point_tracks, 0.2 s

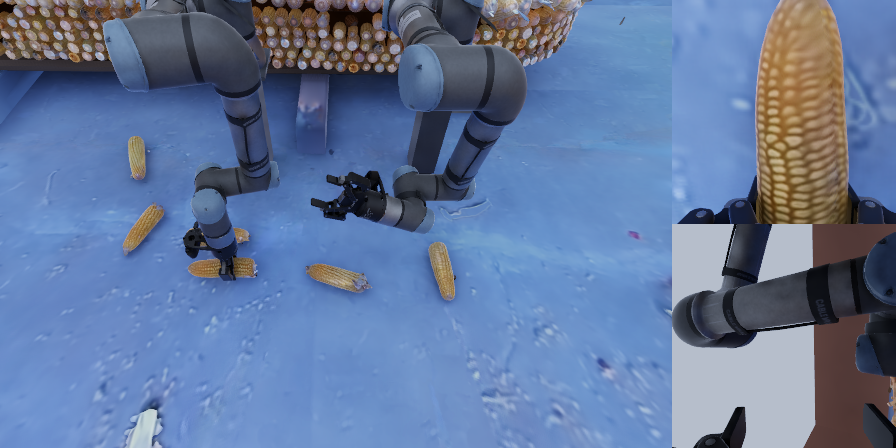R -42 -81 921, -89 -24 -38, -44 56 70, 87. L -312 138 1171, -1 61 79, -2 -79 61, 57. Camera 1047, 1 -61 -79
0: (362.1, 202.8, 0.966)
1: (328.1, 175.3, 0.883)
2: (309.5, 203.5, 0.958)
10: (224.5, 247.5, 1.076)
11: (235.0, 258.8, 1.195)
12: (231.5, 280.9, 1.148)

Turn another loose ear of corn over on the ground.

10: (227.8, 243.4, 1.061)
11: (240.2, 261.3, 1.166)
12: (240.1, 271.6, 1.144)
